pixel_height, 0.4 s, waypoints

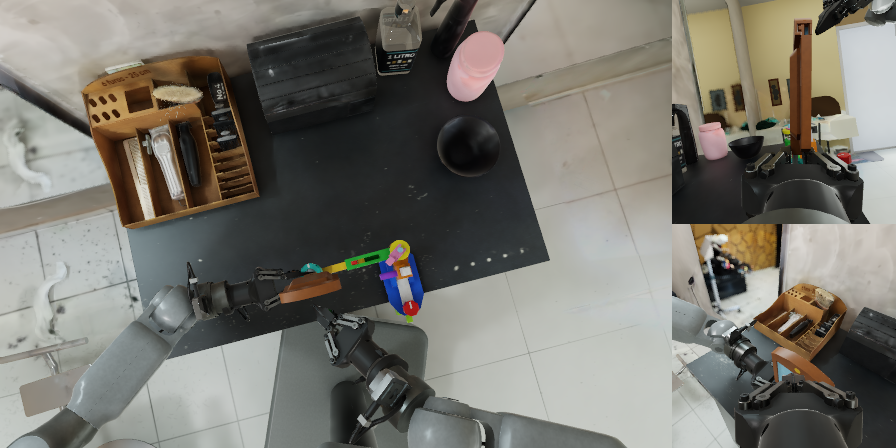R -30 846 -45, -59 62 52, 58 -11 80, 3. L -46 1004 8, 97 0 24, 24 14 -96, 17. Camera 1150, 1 99 12, 100 -1 0

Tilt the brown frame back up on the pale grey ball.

R316307304500500500501 L311276145496499500486
